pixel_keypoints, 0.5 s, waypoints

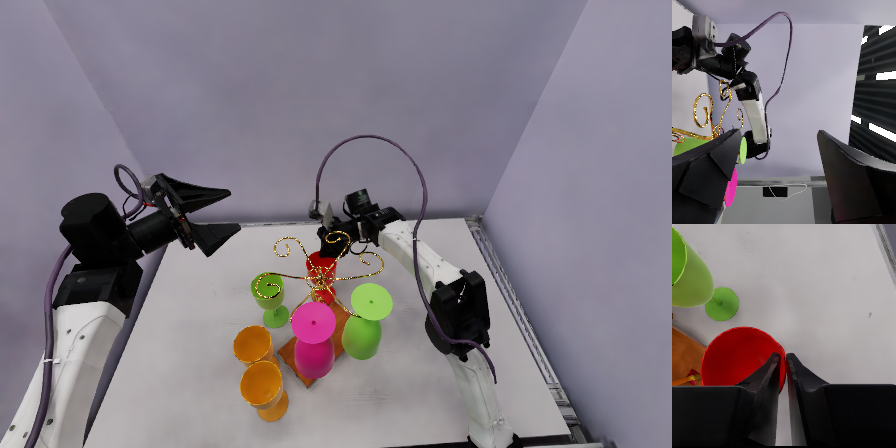R -38 76 851, -79 28 55, 25 -68 70, 5. L -194 -24 545, 73 -48 49, 2 -69 -72, 78. Camera 831, 0 -69 -72

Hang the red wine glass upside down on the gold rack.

R523512466486533473488526466 L324531500385446496398510503
